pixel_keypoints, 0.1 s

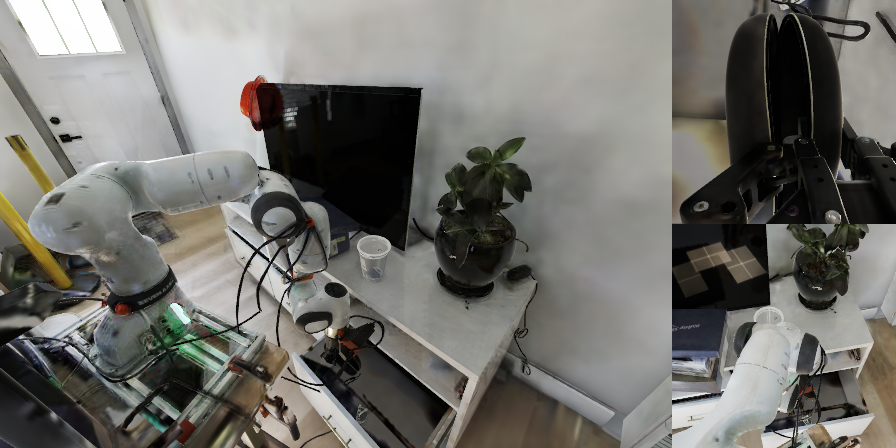R 0 495 991, 1 87 49, -66 38 -66, 22. Camera 1227, -8 -84 -53

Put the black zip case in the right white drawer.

R504684527505711519501717534
